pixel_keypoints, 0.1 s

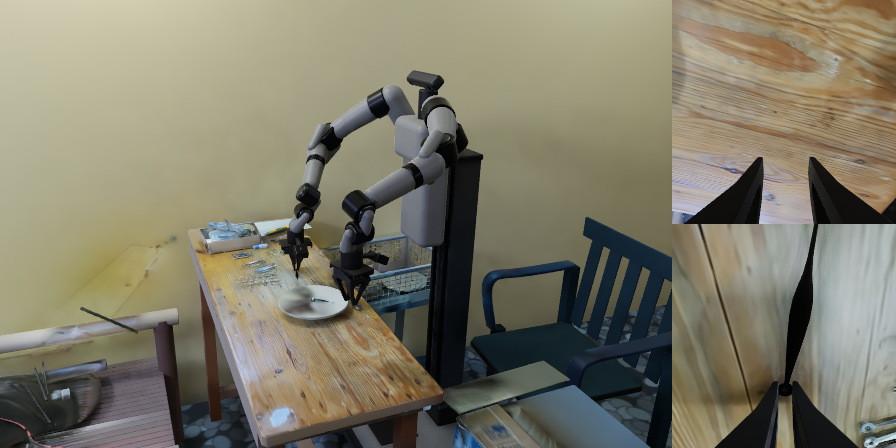R -133 143 2012, -1 94 34, -97 8 -25, 8. L 38 188 1518, 0 95 32, 61 26 -75, 28. Camera 839, 0 -94 -34

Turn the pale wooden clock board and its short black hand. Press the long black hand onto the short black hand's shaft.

R459497494462547494457548495 L516545500522617498508605502
